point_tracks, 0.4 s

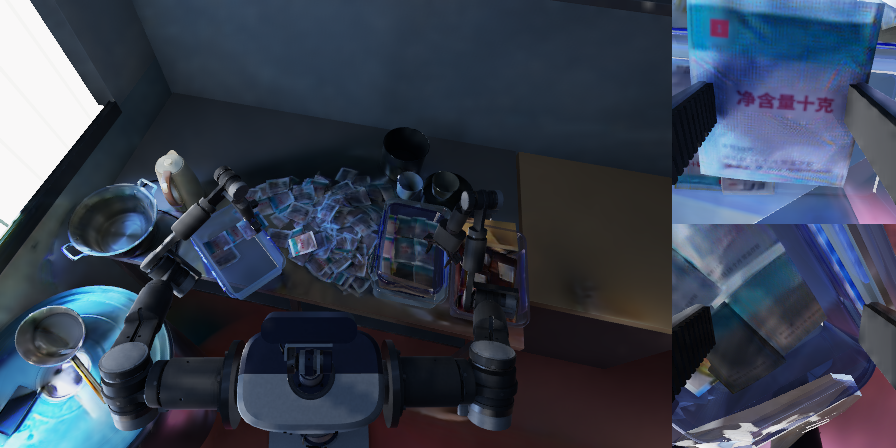R 357 125 1342, -4 57 82, 69 61 -38, 74. L -315 3 1435, 7 45 89, 67 64 -38, 65. Camera 1410, 2 -51 -86
0: (446.3, 241.1, 1.243)
1: (426.3, 250.7, 1.360)
2: (447.4, 267.7, 1.324)
10: (243.8, 209.4, 1.328)
11: (259.5, 232.1, 1.419)
12: (246.3, 217.8, 1.451)

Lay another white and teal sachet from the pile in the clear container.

0: (446.8, 241.4, 1.243)
1: (426.8, 251.0, 1.360)
2: (447.9, 268.0, 1.324)
10: (233.9, 221.6, 1.404)
11: (247.7, 242.9, 1.494)
12: (237.2, 228.9, 1.525)
